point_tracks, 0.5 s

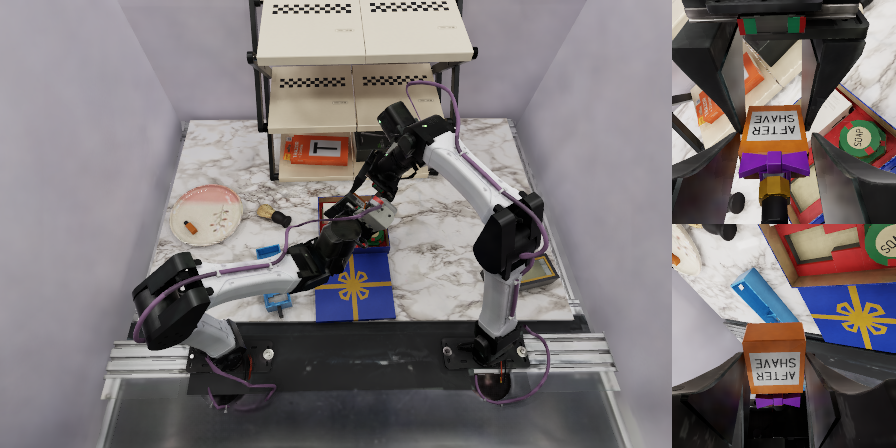R 57 -61 887, -52 40 75, 77 60 21, 46. L 45 -39 873, 38 -69 62, 76 61 21, 57. Camera 929, 0 -51 -86
0: (391.7, 173.3, 0.797)
1: (349.5, 190.1, 0.880)
2: (370.3, 207.0, 0.894)
10: (335.5, 244.3, 0.799)
11: (367.1, 217.7, 0.882)
12: (342.7, 197.4, 0.865)

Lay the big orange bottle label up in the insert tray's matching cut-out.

0: (391.7, 173.3, 0.797)
1: (351.8, 192.0, 0.882)
2: (368.1, 205.2, 0.893)
10: (323.9, 262.5, 0.772)
11: (356.0, 234.1, 0.858)
12: (330.9, 213.9, 0.842)
